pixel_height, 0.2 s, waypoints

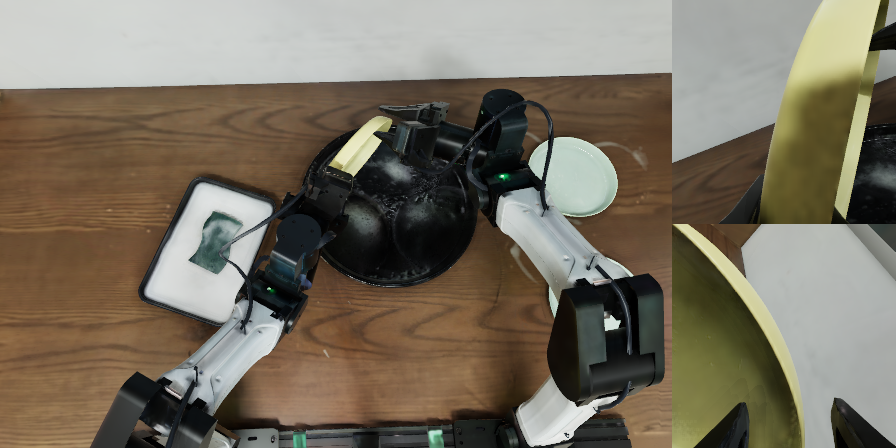R 79 646 418, -89 15 43, 19 -74 64, 38. L -12 687 345, 24 18 95, 93 25 -28, 14. Camera 909, 1 94 35, 100 -1 0

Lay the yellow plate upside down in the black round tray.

R388125266500501500501 L327176221501500501486
